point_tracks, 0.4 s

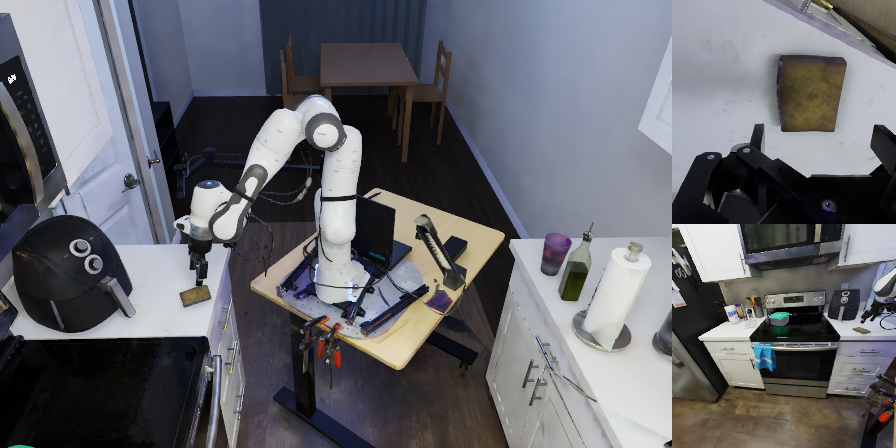R -466 178 1665, -23 87 44, 43 50 -75, 88. Camera 1160, 0 -83 -56
0: (199.6, 247.1, 1.611)
1: (192.2, 268.5, 1.705)
2: (199.5, 287.3, 1.624)

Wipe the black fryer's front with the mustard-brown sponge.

0: (198.9, 247.4, 1.607)
1: (191.1, 268.9, 1.700)
2: (199.3, 287.7, 1.620)
